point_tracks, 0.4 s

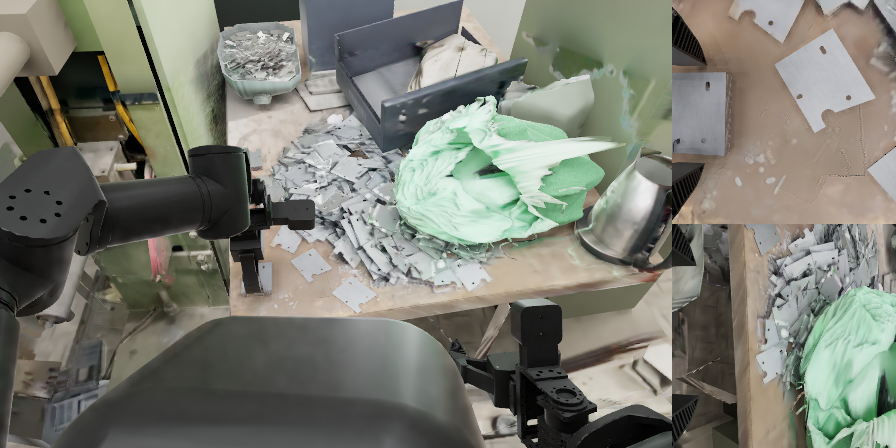R 230 176 730, -7 -20 98, 99 -10 5, 94. L -155 103 935, 2 66 75, 9 75 -66, 78. Camera 787, -2 -66 -75
0: (520.8, 378.7, 0.613)
1: (449.0, 342.7, 0.727)
2: (521.5, 334.1, 0.733)
10: (247.7, 237.6, 0.845)
11: (257.0, 297.3, 0.903)
12: (258.1, 256.6, 0.967)

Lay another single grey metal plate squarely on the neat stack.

10: (263.5, 235.7, 0.828)
11: (280.7, 294.1, 0.890)
12: (270.4, 253.7, 0.951)
